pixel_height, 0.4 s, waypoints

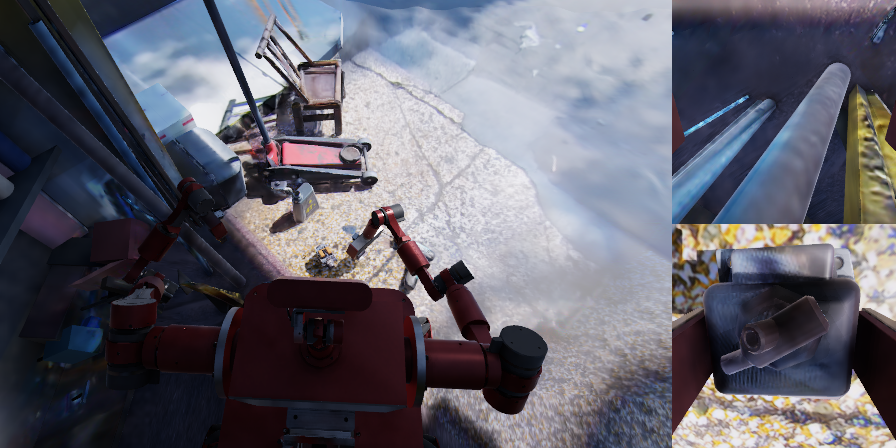R 106 1362 633, -17 99 1, 70 11 71, 58. L -432 1148 612, -1 100 2, 69 2 -72, 92. Camera 1445, 1 87 49, 100 -1 0

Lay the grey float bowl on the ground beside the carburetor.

R362259027505492500460 L215231297500500500499
